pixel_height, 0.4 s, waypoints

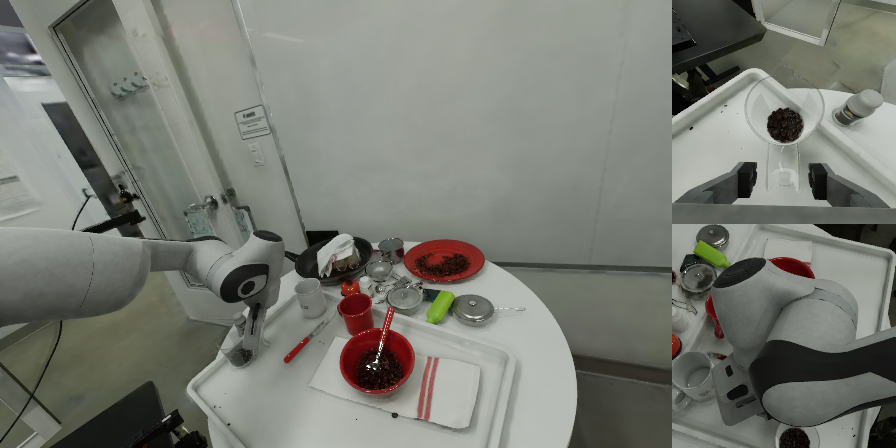R -326 480 542, -41 91 -4, -10 0 100, 45. Camera 568, -9 38 92, 97 22 0

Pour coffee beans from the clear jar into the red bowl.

R256332086500500499483
